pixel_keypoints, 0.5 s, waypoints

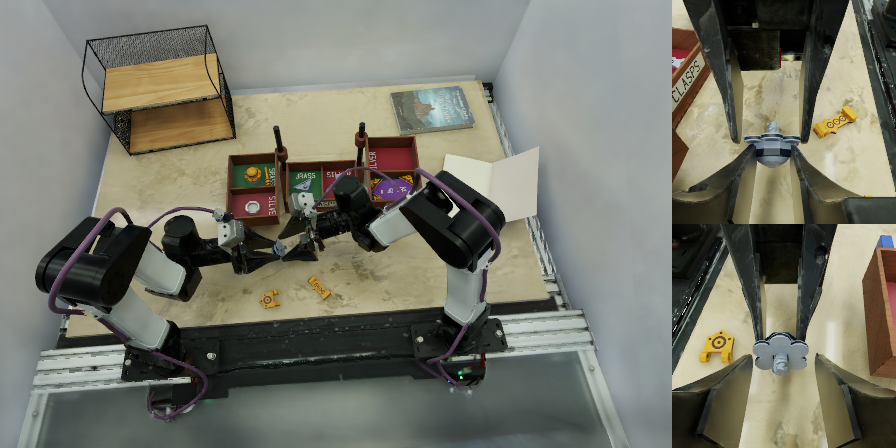R -115 50 896, -95 30 6, -23 -84 48, 53. L -140 58 897, 97 -14 18, 22 85 -48, 27. Camera 902, -1 -47 -88

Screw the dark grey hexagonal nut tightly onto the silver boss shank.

R505508496456550498451512494 L383551500439544507438533493
